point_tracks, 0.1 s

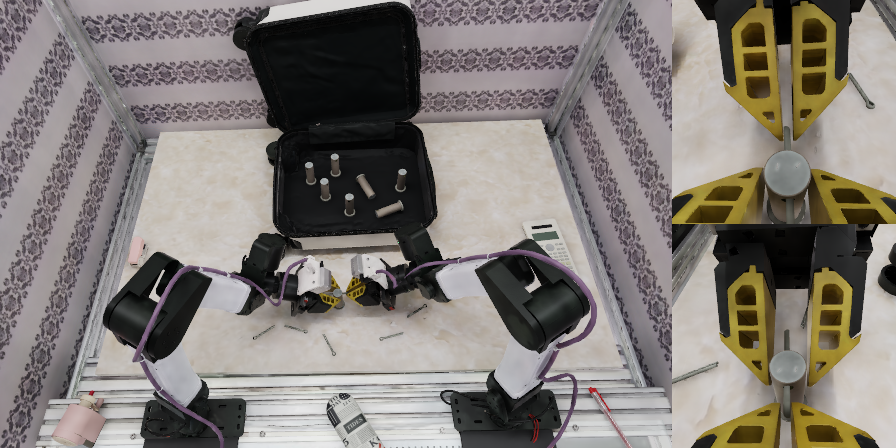R 33 148 991, -87 31 38, -5 -83 56, 3. L -3 153 999, 92 21 35, 1 85 -53, 20. Camera 977, -4 -54 -84
0: (403.7, 278.4, 0.945)
1: (352.0, 298.0, 0.985)
2: (351.3, 288.1, 0.998)
10: (281.6, 286.2, 0.957)
11: (334.8, 303.9, 0.988)
12: (334.7, 286.7, 1.009)

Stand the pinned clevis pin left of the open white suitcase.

0: (397.8, 274.2, 0.947)
1: (345.7, 292.7, 0.985)
2: (345.1, 284.2, 0.996)
10: (282.0, 286.8, 0.960)
11: (334.5, 300.6, 0.998)
12: (334.4, 292.1, 1.009)
